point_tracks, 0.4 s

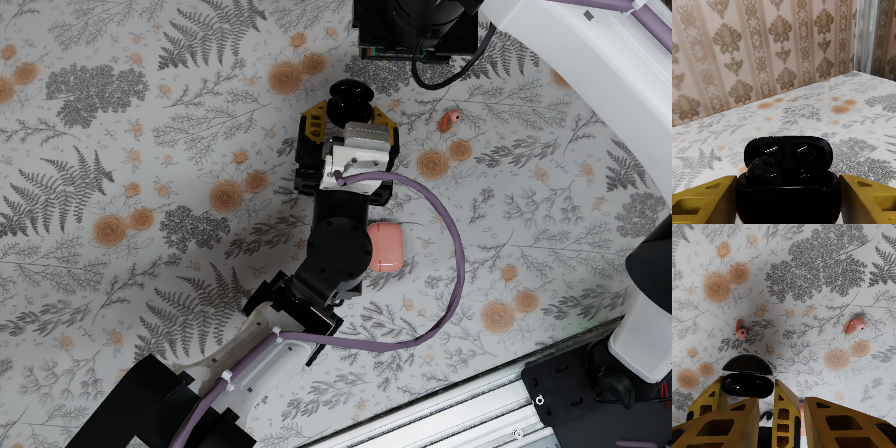R 56 -169 593, -9 0 100, 100 1 9, 22. L 14 -116 673, 8 -97 25, 99 11 9, 49. Camera 762, 1 -20 -98
0: (425.5, -2.2, 0.473)
1: (373.8, 43.0, 0.591)
2: (418.5, 44.7, 0.595)
10: (339.4, 224.2, 0.643)
11: (380.7, 119.2, 0.676)
12: (316.6, 111.1, 0.670)

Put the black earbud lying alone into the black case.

0: (445.7, 23.8, 0.475)
1: (375.2, 81.0, 0.586)
2: (417.7, 93.1, 0.593)
10: (290.2, 259.3, 0.646)
11: (333.2, 167.7, 0.707)
12: (276.9, 159.6, 0.704)
